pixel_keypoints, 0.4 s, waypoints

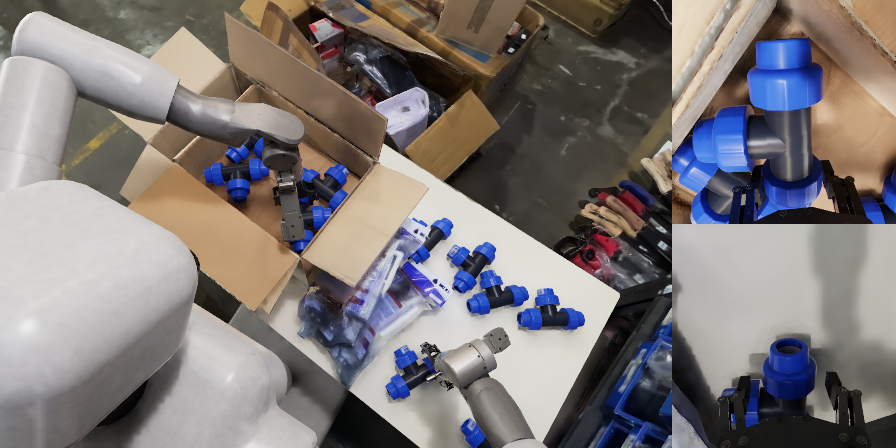R 229 329 949, 0 35 94, 47 83 -30, 71. L -88 -49 924, 3 35 94, -99 13 -2, 55. Camera 1058, 0 -35 -94

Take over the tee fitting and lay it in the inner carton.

R609711516585684515608742513 L456438526455475524469471523
